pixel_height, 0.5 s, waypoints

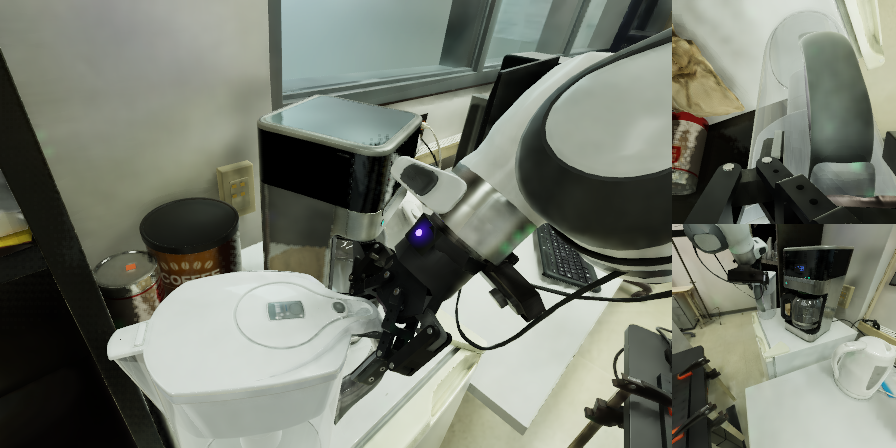R 39 319 247, -54 82 -17, 26 -3 -96, 72. Camera 650, 4 55 83, 100 -7 0

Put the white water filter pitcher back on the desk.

R347344329502502501501
